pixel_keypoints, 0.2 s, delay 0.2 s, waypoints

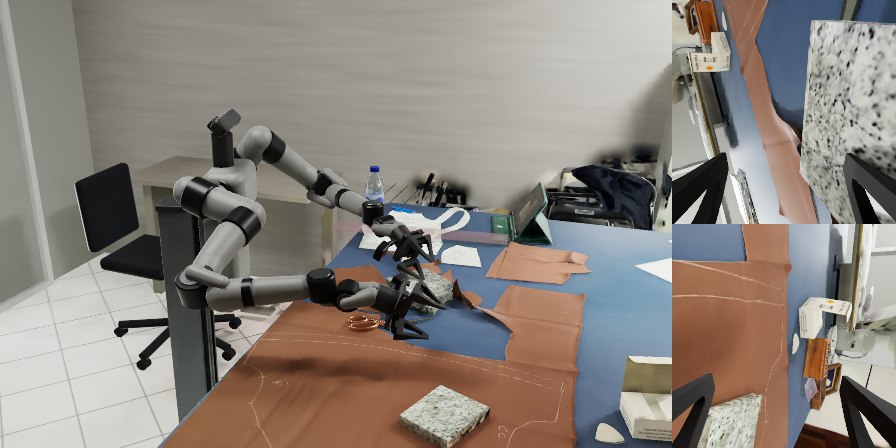R 207 208 1378, 91 41 0, 36 -81 -46, 83. L 236 116 1691, 49 69 -53, -25 69 68, 72. Base. Camera 793, 0 -94 -34

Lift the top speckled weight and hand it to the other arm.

R543600518585647528601595535 L562532503580598503593562500 B500500501
